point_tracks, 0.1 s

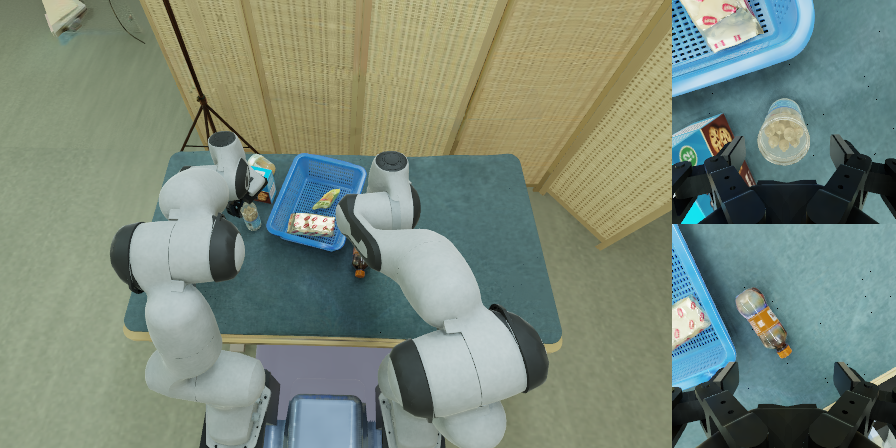R 117 21 1146, -1 48 88, 79 53 -29, 85. L -294 -61 1315, 0 49 87, -52 74 -42, 76. Camera 1264, 0 -48 -88
0: (381.1, 209.8, 1.041)
1: (361.8, 221.5, 1.161)
2: (391.8, 241.1, 1.131)
10: (239.4, 184.7, 1.211)
11: (238.1, 216.3, 1.295)
12: (255.9, 195.3, 1.335)

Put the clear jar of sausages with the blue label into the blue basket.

0: (381.1, 210.0, 1.041)
1: (361.9, 221.6, 1.161)
2: (391.9, 241.3, 1.131)
10: (241.5, 188.8, 1.238)
11: (240.0, 219.5, 1.322)
12: (257.5, 198.8, 1.362)
